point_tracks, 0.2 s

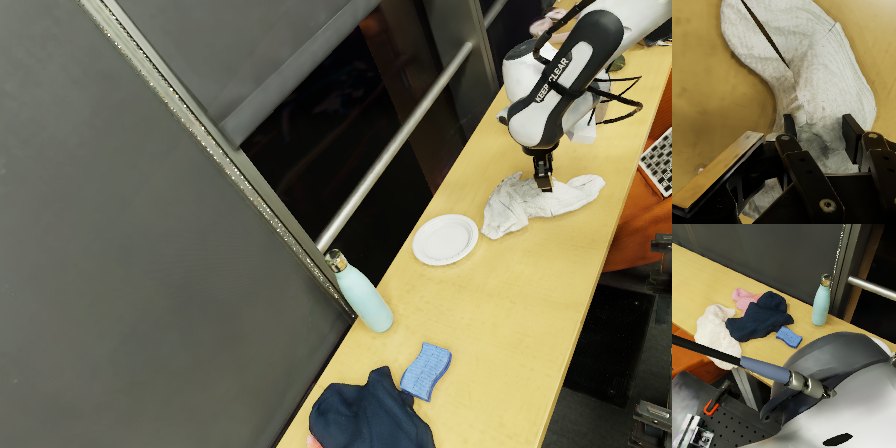R 500 -96 917, 46 66 60, -33 75 -57, 38. Camera 777, -45 -66 -60
0: (540.2, 144.0, 0.844)
1: (547.4, 175.3, 0.933)
2: (547.0, 192.2, 0.900)

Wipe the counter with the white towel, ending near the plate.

0: (540.4, 147.0, 0.845)
1: (547.6, 183.7, 0.922)
2: (547.6, 189.5, 0.910)
